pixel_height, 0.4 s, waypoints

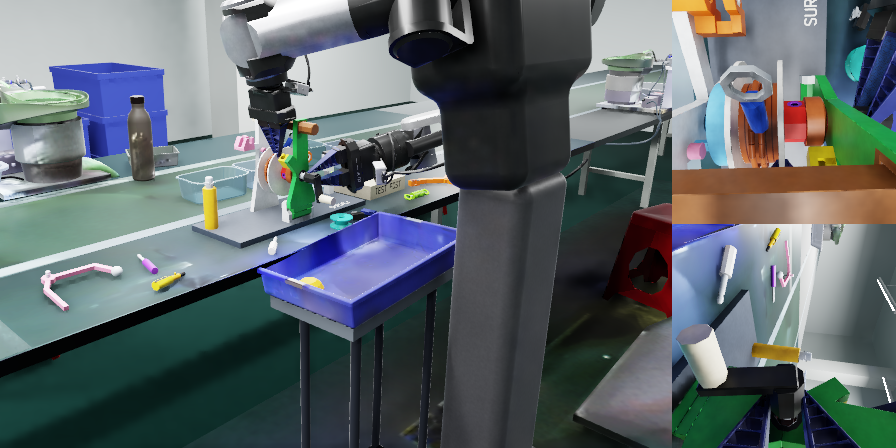R -47 355 1332, -83 21 -52, -15 -98 -16, 24. L -126 308 1363, 14 98 16, 75 0 -66, 4. Camera 473, 0 33 94, 100 -1 0

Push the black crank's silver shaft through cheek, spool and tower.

R311176117499499500476 L278152165500499500496
